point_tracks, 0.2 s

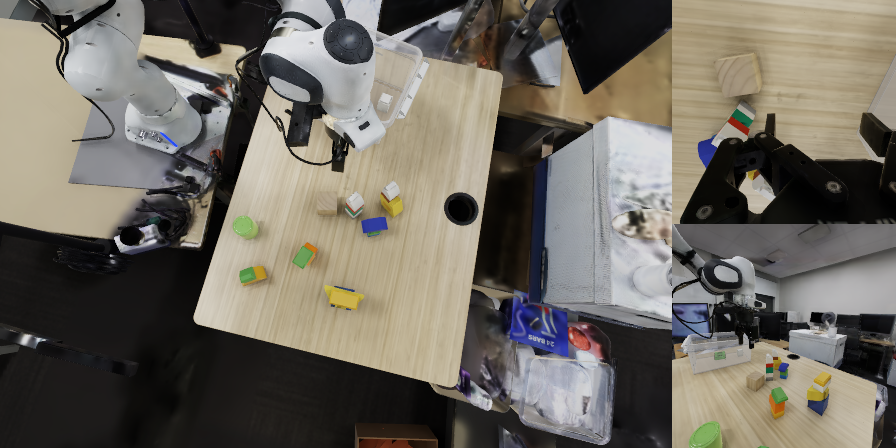R 12 -172 784, -2 23 97, 14 -96 23, 80. Camera 876, 0 -22 -98
0: (343.1, 125.3, 0.667)
1: (338.3, 171.0, 0.772)
2: (344.1, 132.5, 0.795)

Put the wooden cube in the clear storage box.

0: (337.8, 149.8, 0.687)
1: (335.8, 191.2, 0.793)
2: (338.5, 152.6, 0.815)
